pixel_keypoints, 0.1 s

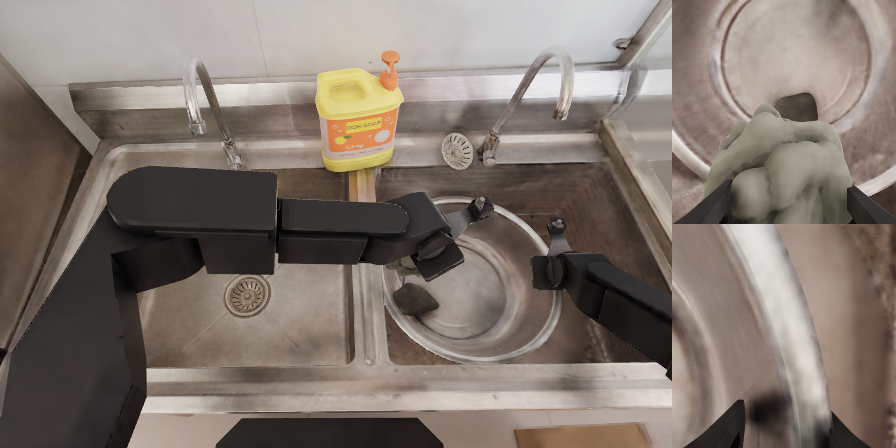R 451 108 782, 19 18 97, 98 -5 -19, 34. L 167 53 626, 34 33 88, 42 79 -45, 51. Camera 836, -2 -50 -87

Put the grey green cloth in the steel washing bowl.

R729570500693574499716573502 L588531556608580548590534542
